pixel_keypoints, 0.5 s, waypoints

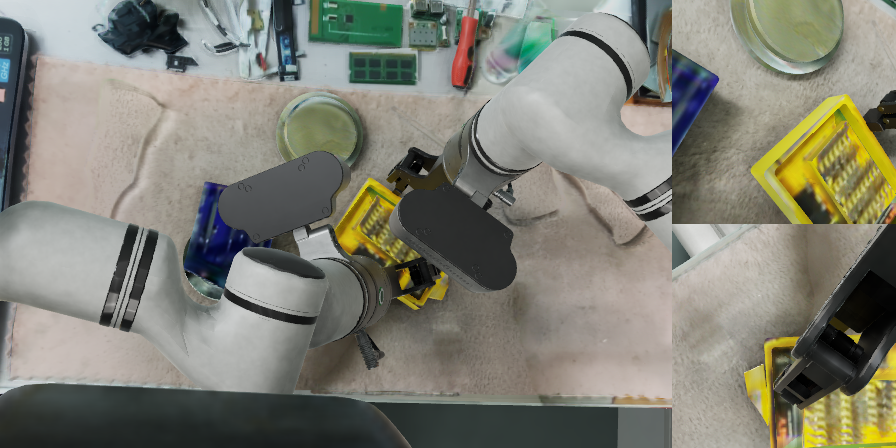R 85 -21 864, -19 21 96, -82 -57 -4, 48. L 56 54 841, 29 1 96, 91 -32 -28, 46. Camera 864, 15 -13 -98

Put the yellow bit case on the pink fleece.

R622421511610506509549441509 L526584510593555508532585508
